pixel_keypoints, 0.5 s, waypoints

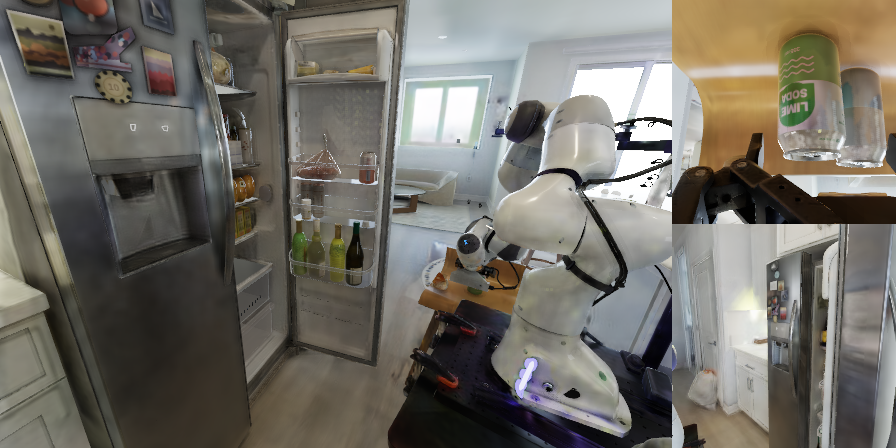R 602 210 1168, 47 43 77, -78 -21 59, 88. Camera 1254, 2 -95 -30

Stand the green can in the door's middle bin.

R638566539656585533627572538
